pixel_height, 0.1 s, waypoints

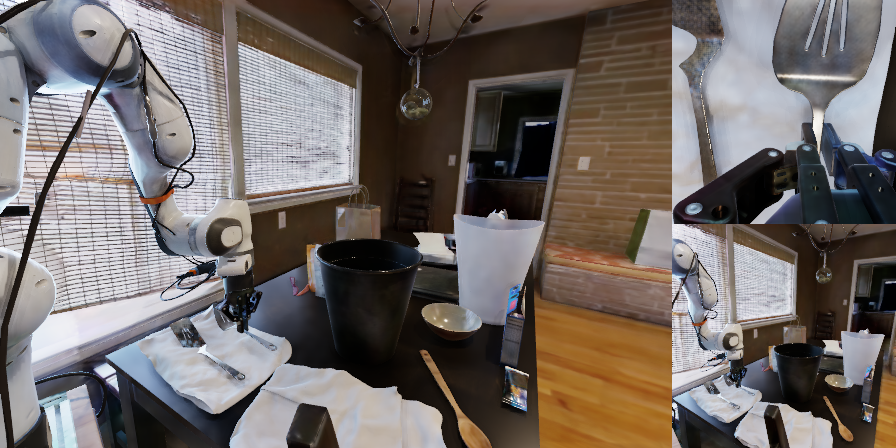R -246 448 734, 4 100 -5, 59 2 81, 11. Camera 510, 0 21 98, 100 -1 0

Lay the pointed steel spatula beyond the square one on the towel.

R243334040501499498489
